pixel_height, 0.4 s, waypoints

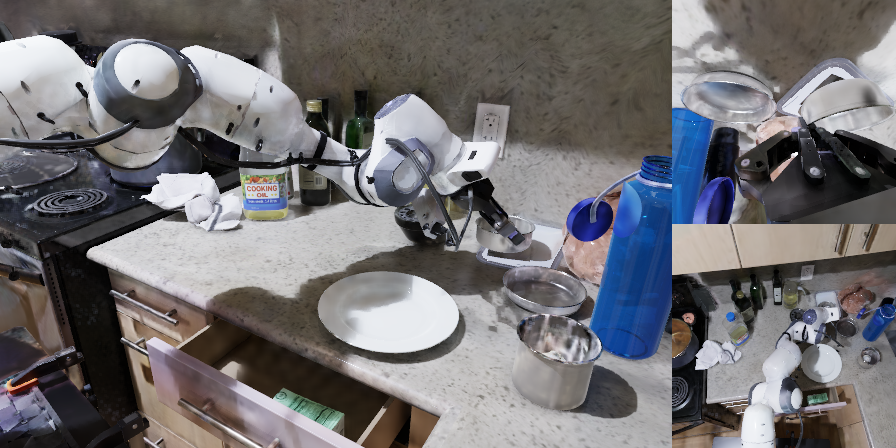R 332 397 813, 70 71 4, -3 -3 100, 5. Camera 624, 0 42 91, 100 0 0

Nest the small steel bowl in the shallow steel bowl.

R540260241502525501495
